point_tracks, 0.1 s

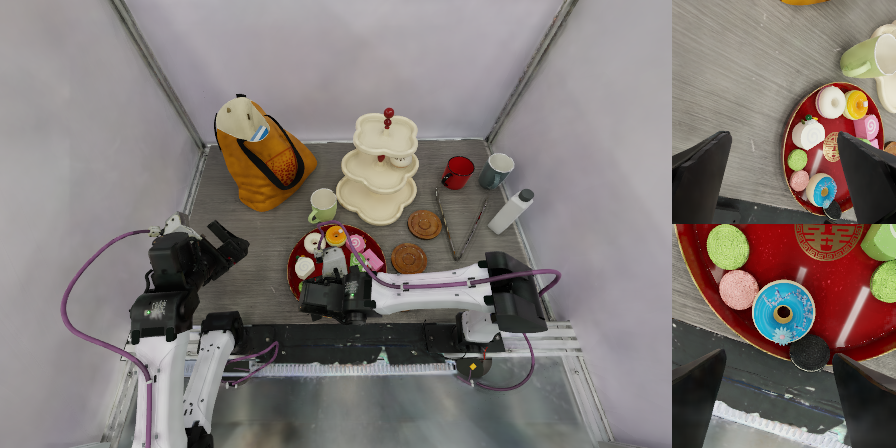R -5 197 751, -20 0 98, 95 -26 19, 85. L -259 68 702, 0 -40 92, 79 -56 -24, 86. Camera 854, -2 -50 -87
0: (344.7, 313.9, 0.634)
1: (314.7, 306.2, 0.741)
2: (353.0, 293.6, 0.761)
10: (209.6, 280.5, 0.592)
11: (245.1, 240.0, 0.689)
12: (214.3, 263.5, 0.715)

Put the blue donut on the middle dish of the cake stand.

0: (340.0, 313.9, 0.639)
1: (313.2, 303.0, 0.751)
2: (352.1, 291.1, 0.764)
10: (209.6, 280.4, 0.592)
11: (245.1, 240.0, 0.689)
12: (214.3, 263.4, 0.715)
